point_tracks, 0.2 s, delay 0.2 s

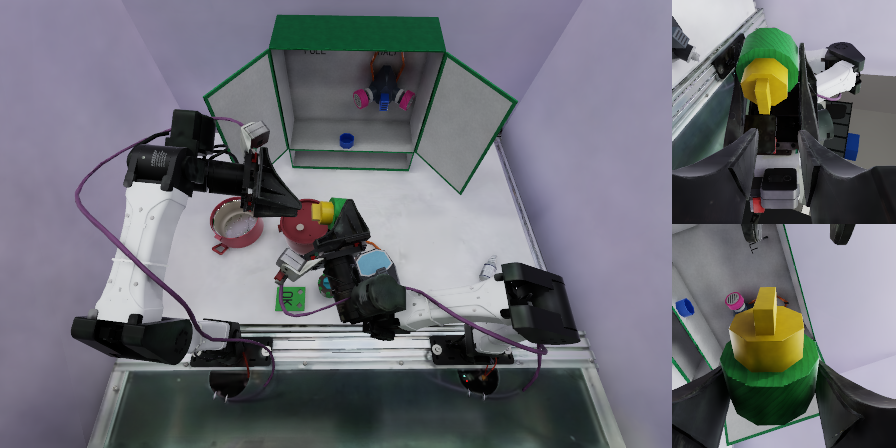R 10 -21 602, -30 -92 27, 29 -36 -89, 62. L -79 -35 559, 95 9 31, 32 -33 -89, 34. Camera 850, 0 -49 -87
0: (361.0, 272.1, 0.569)
1: (335.3, 221.0, 0.638)
2: (348.1, 204.6, 0.565)
10: (222.1, 196.8, 0.522)
11: (295.4, 198.9, 0.535)
12: (289.5, 210.3, 0.583)

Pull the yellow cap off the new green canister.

0: (362.9, 271.6, 0.565)
1: (341.7, 215.1, 0.613)
2: (349.4, 207.3, 0.577)
10: (222.1, 196.9, 0.522)
11: (295.4, 198.8, 0.535)
12: (289.4, 210.5, 0.584)
